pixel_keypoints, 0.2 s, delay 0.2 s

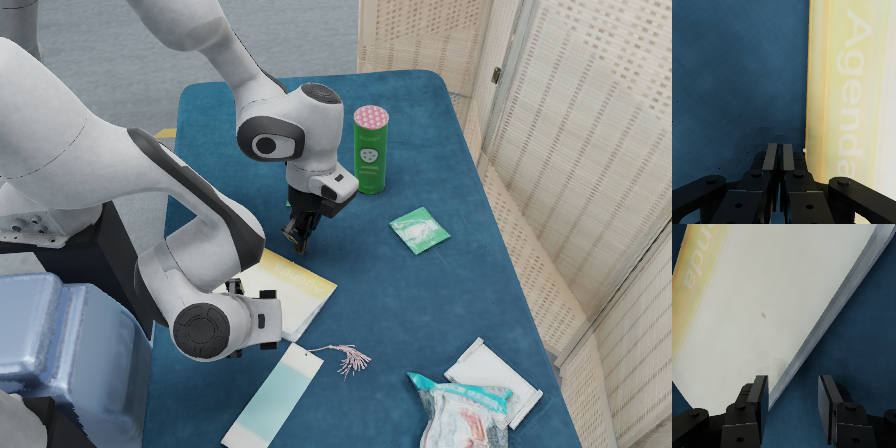R -174 165 1018, -3 10 99, 3 99 -10, 30. L -70 40 1127, -14 78 61, -51 47 -72, 2. Camera 932, 0 -64 -77

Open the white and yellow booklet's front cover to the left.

R399641518408610516409656516 L470466508461541509465535505
